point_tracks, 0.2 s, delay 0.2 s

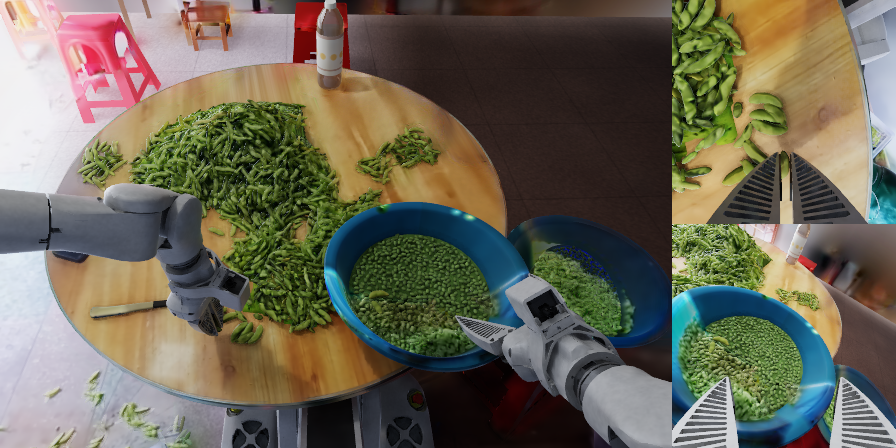R 253 122 676, -6 -17 98, 86 -51 -3, 119. L -237 201 841, -2 64 77, -31 73 -61, 11. Camera 825, 3 -63 -77
0: (537.4, 334.1, 0.558)
1: (459.0, 323.9, 0.678)
2: (536.2, 279.7, 0.674)
10: (201.0, 295.6, 0.748)
11: (210.7, 333.9, 0.831)
12: (218.2, 320.2, 0.850)

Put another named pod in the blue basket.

10: (213.4, 291.5, 0.727)
11: (222.3, 330.4, 0.811)
12: (229.8, 316.8, 0.829)
